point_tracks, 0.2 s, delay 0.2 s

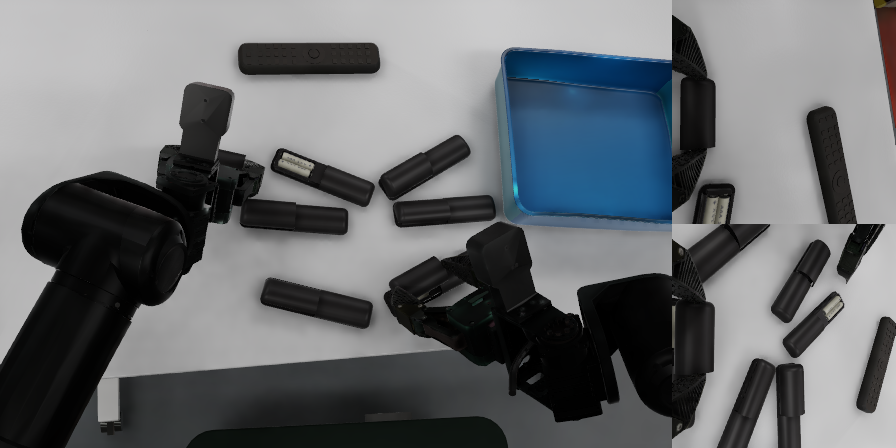R 104 65 871, -43 -27 86, 85 -45 28, 65. L -153 -86 930, 0 -34 94, 97 21 8, 65. Camera 872, 14 -32 -94
0: (480.1, 314.7, 0.767)
1: (392.4, 293.7, 0.859)
2: (448.6, 261.2, 0.883)
10: (203.0, 184.7, 0.817)
11: (250.9, 165.6, 0.933)
12: (186.8, 151.4, 0.926)

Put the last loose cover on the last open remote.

0: (478.4, 327.7, 0.773)
1: (393.9, 302.5, 0.866)
2: (447.5, 273.2, 0.887)
10: (203.5, 184.6, 0.817)
11: (249.5, 164.9, 0.933)
12: (189.3, 151.7, 0.927)
